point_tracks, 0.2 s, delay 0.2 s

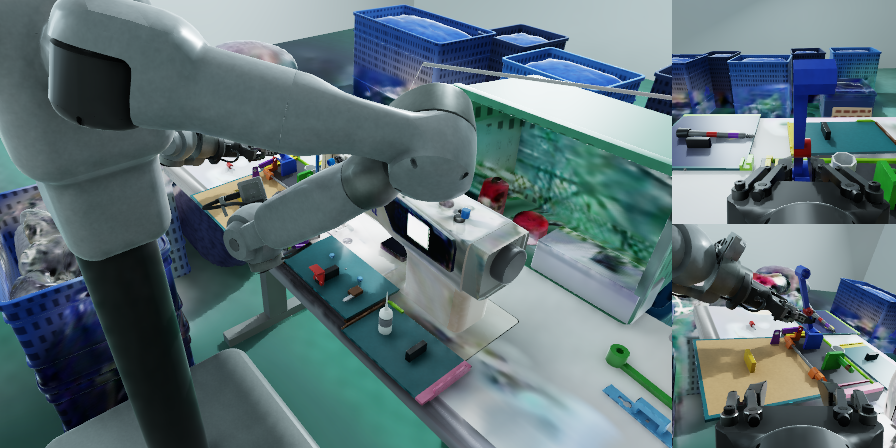R -152 -55 1099, -10 -23 97, 95 -30 3, 58. L -157 -197 1348, 76 -5 65, 59 46 -66, 19. Camera 711, 0 -82 -58
0: (264.3, 209.8, 0.982)
1: (249.3, 204.3, 1.098)
2: (283.6, 193.5, 1.100)
10: (237.8, 148.2, 1.270)
11: (281.2, 153.1, 1.335)
12: (273.7, 147.8, 1.361)

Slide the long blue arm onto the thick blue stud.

0: (264.2, 209.9, 0.982)
1: (249.4, 204.3, 1.098)
2: (283.5, 193.7, 1.100)
10: (238.4, 147.1, 1.270)
11: (281.8, 151.5, 1.335)
12: (274.6, 146.5, 1.360)
